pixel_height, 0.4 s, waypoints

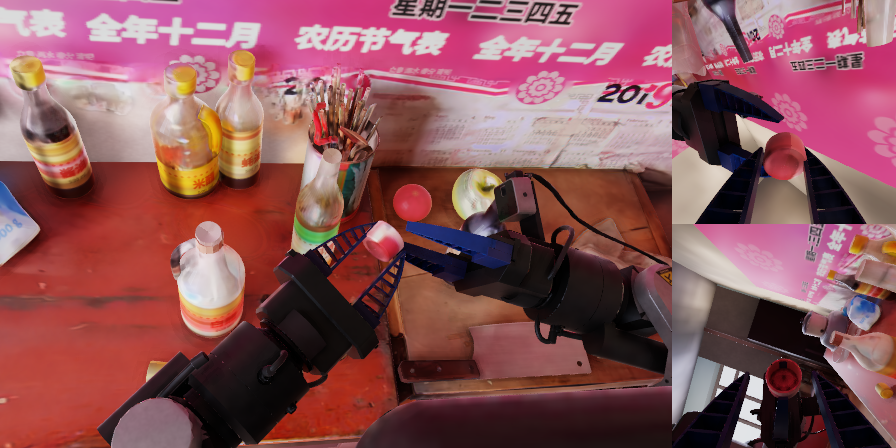R 156 532 331, -97 -19 15, -14 94 30, 62. L 132 530 321, 65 -14 74, -74 -29 60, 36. Camera 825, 13 83 54, 99 -16 0

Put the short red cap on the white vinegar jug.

R412242292500500500501 L379248295500500500464
